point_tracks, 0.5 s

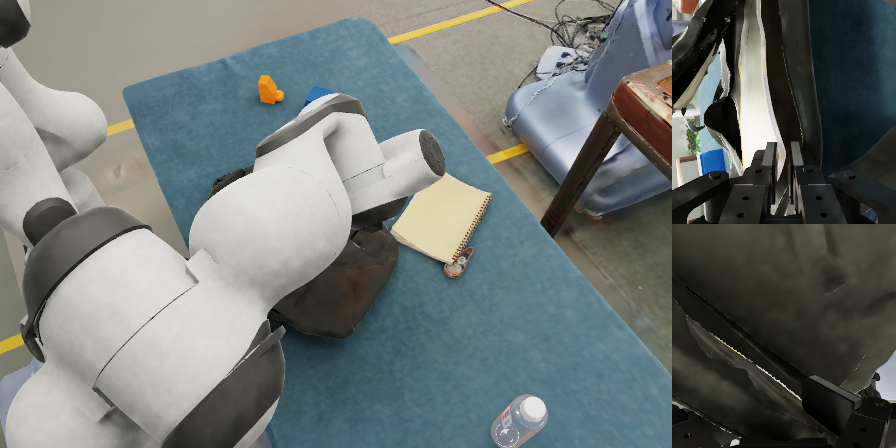R -84 -12 1006, -66 26 70, -1 93 -36, 28. L -244 95 1080, 63 -25 74, -34 77 55, 7. Camera 1048, 0 -54 -84
0: (333.2, 197.5, 0.922)
1: (289.1, 205.0, 1.015)
2: (287.9, 230.2, 0.997)
10: (153.4, 295.6, 0.992)
11: (206.4, 278.9, 1.087)
12: (209.4, 268.7, 1.073)

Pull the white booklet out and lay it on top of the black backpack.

0: (320.3, 212.6, 0.906)
1: (282.0, 221.5, 1.003)
2: (284.3, 232.6, 1.001)
10: (152.2, 296.8, 0.992)
11: (205.7, 278.8, 1.086)
12: (207.9, 271.3, 1.075)
